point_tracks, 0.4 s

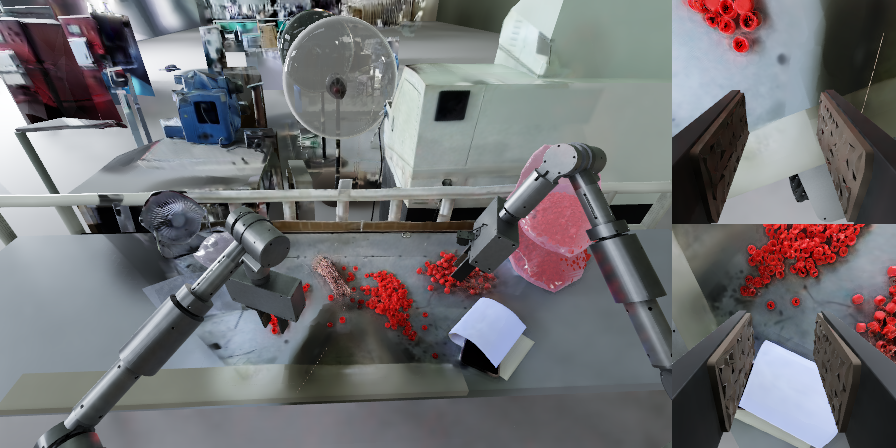R 276 101 713, -31 70 64, 39 -52 76, 30. L -133 217 703, 4 74 68, 93 22 -30, 34. Base. Camera 694, 0 -82 -58
0: (494.0, 232.9, 0.636)
1: (458.9, 276.8, 0.694)
2: (461.1, 262.6, 0.732)
10: (264.7, 290.4, 0.621)
11: (286.3, 326.8, 0.694)
12: (264.7, 319.1, 0.711)
base: (0.000, 0.000, 0.000)

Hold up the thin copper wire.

0: (493.9, 232.9, 0.636)
1: (458.8, 276.9, 0.694)
2: (461.1, 262.7, 0.732)
10: (277.2, 296.6, 0.625)
11: (296.2, 334.3, 0.694)
12: (275.1, 325.8, 0.712)
